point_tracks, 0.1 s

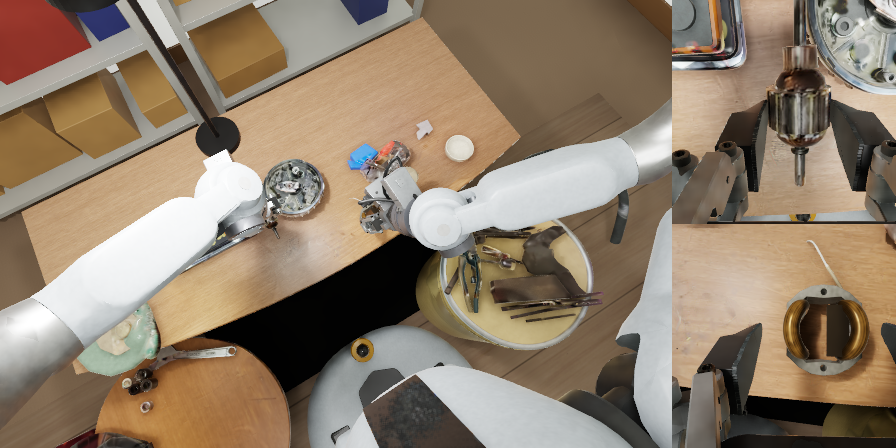R 90 -27 842, -24 -6 97, 80 -58 16, 70. L -153 -14 803, 0 8 100, 89 -46 4, 37. Camera 1049, -1 -29 -96
0: (394.6, 214.2, 0.726)
1: (359.1, 223.3, 0.835)
2: (389.0, 201.5, 0.849)
10: (255.4, 211.9, 0.683)
11: (278.8, 212.0, 0.804)
12: (256.1, 223.8, 0.802)

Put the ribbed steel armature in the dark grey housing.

0: (394.6, 214.2, 0.726)
1: (359.2, 223.2, 0.835)
2: (388.9, 201.6, 0.849)
10: (263.6, 202.7, 0.688)
11: (277.6, 206.4, 0.808)
12: (270.7, 212.1, 0.807)
